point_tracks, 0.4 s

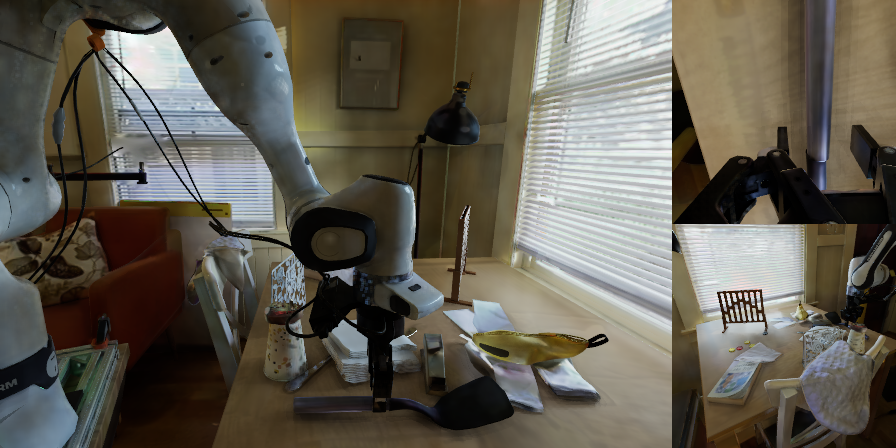R 67 273 537, -1 98 21, 4 -21 98, 50. Camera 424, 1 -98 -21
0: (380.3, 325.2, 0.512)
1: (379.6, 409.2, 0.503)
2: (376.1, 378.6, 0.571)

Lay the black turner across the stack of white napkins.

0: (379.0, 336.6, 0.515)
1: (378.5, 420.4, 0.506)
2: (375.0, 388.7, 0.574)
